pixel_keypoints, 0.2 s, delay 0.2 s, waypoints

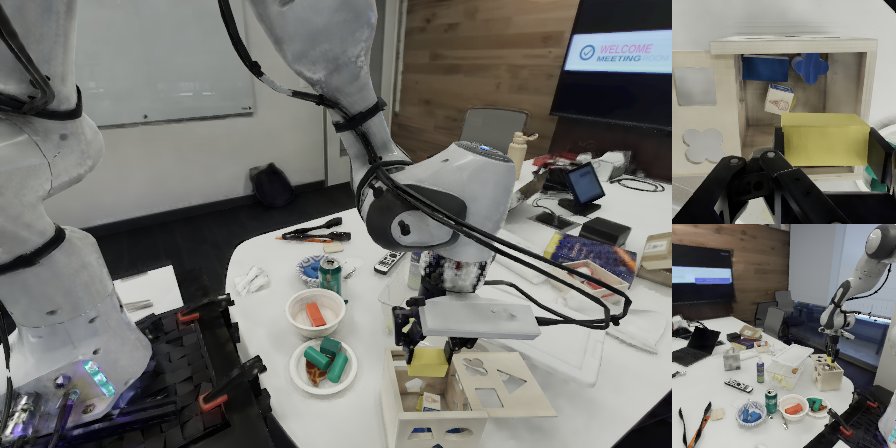R 150 219 534, -5 89 45, -100 -4 -3, 59. Camera 636, 0 -89 -46

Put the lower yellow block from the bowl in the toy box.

R615677503608756502584755502
